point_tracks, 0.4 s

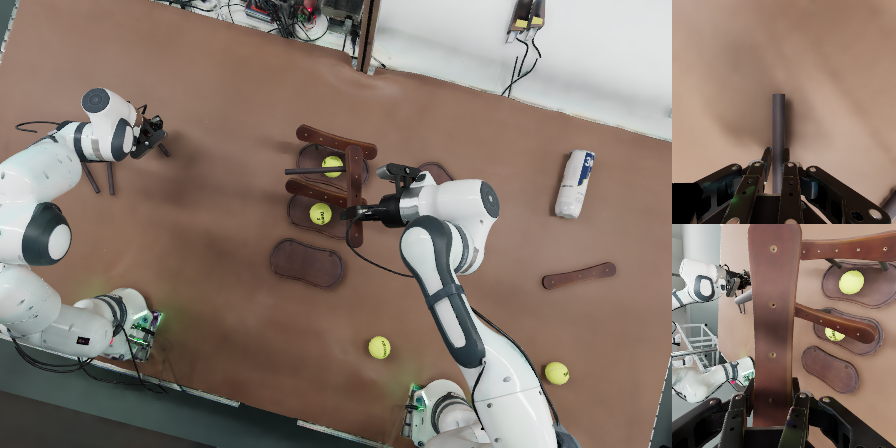R 36 -18 1034, -70 7 71, 72 1 70, 40. L -597 -283 1430, 0 6 100, -78 63 -4, 14. Camera 1436, 1 -6 -100
0: (391.2, 211.6, 0.948)
1: (342.5, 216.0, 1.013)
2: (359.9, 216.6, 1.055)
10: (137.0, 127.1, 1.310)
11: (149.6, 140.7, 1.429)
12: (157.8, 134.3, 1.430)

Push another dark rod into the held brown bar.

0: (391.2, 211.5, 0.949)
1: (348.4, 216.2, 1.027)
2: (354.3, 216.4, 1.041)
10: (140.0, 130.2, 1.214)
11: (156.6, 143.5, 1.334)
12: (161.3, 138.9, 1.334)
